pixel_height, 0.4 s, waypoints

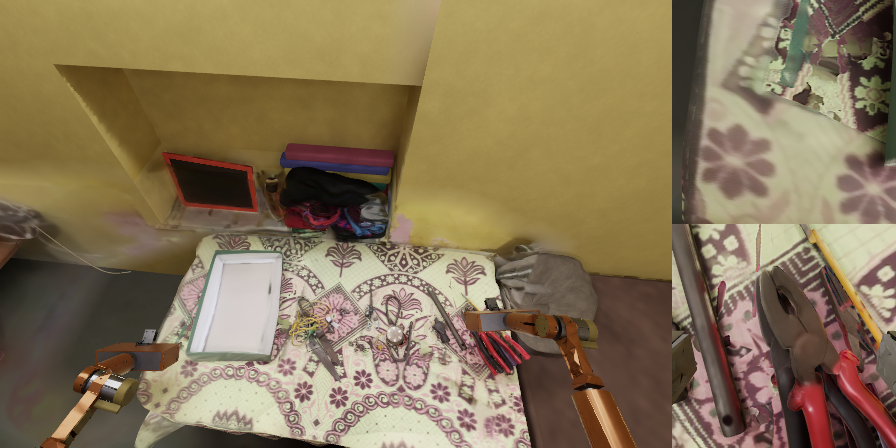R 423 889 363, -1 90 44, 100 -1 5, 65. L -483 909 288, -3 86 50, 100 4 0, 84. Base. Camera 995, 0 78 62, 100 0 0

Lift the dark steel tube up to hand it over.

R453301089455473494473 L162346086500500500500 B500500499
